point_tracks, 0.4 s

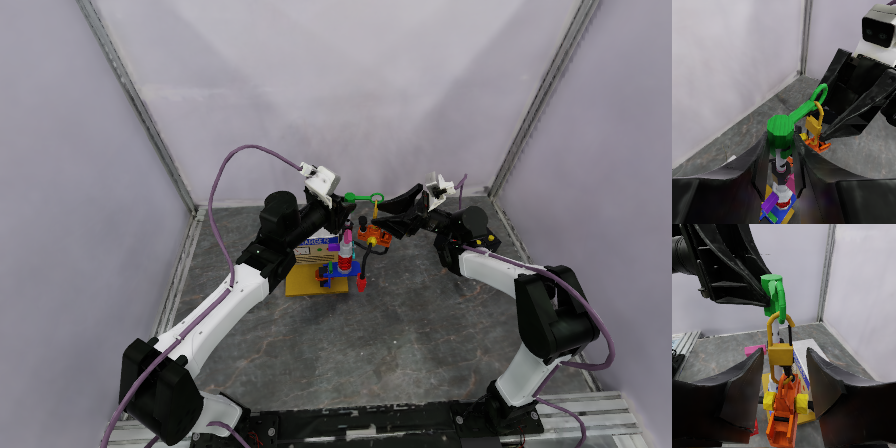R 106 -26 758, -95 -31 -10, 18 -74 65, 45. L 27 -51 723, 71 -56 43, 70 54 -46, 24. Camera 893, -2 -66 -76
0: (425.9, 228.4, 0.769)
1: (379.0, 223.0, 0.737)
2: (381.3, 203.6, 0.778)
10: (308.9, 231.5, 0.672)
11: (354.9, 206.6, 0.713)
12: (341.1, 196.9, 0.733)

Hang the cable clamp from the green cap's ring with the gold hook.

0: (430.9, 229.4, 0.768)
1: (384.0, 224.9, 0.735)
2: (386.0, 204.5, 0.778)
10: (308.9, 231.5, 0.672)
11: (351.1, 204.0, 0.718)
12: (344.8, 199.5, 0.728)
